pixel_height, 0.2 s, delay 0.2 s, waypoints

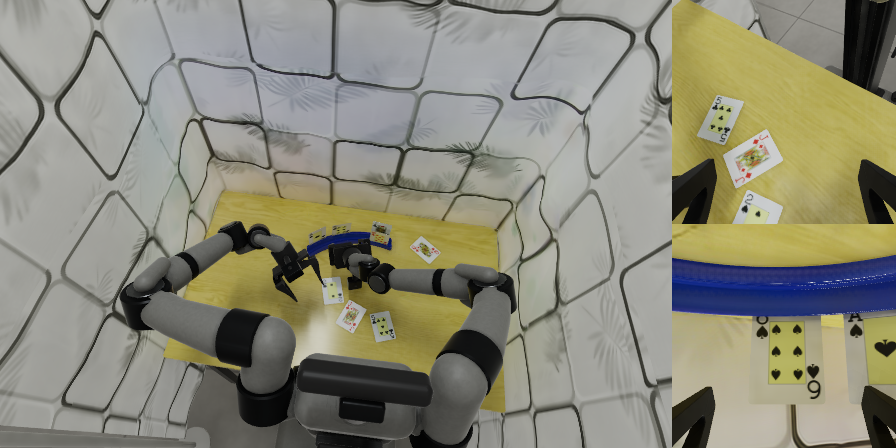R 60 1098 553, -14 64 75, -98 0 -19, 79. L -49 982 362, 52 60 -60, -84 22 -50, 77. Camera 1210, 2 87 50, 100 -3 0

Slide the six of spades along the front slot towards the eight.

R345242112500501501502 L308289228500500500501
